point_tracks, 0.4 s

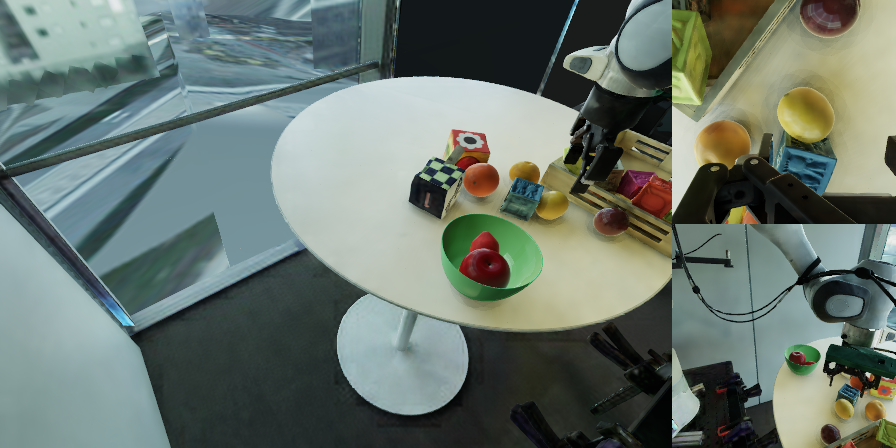R 428 -85 631, 2 70 72, -27 69 -67, 80. Camera 506, 0 -69 -72
0: (609.4, 115.8, 0.545)
1: (568.4, 160.9, 0.665)
2: (578.7, 194.5, 0.598)

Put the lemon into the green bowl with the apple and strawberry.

0: (600.9, 122.8, 0.567)
1: (561.2, 165.0, 0.687)
2: (570.9, 198.0, 0.620)
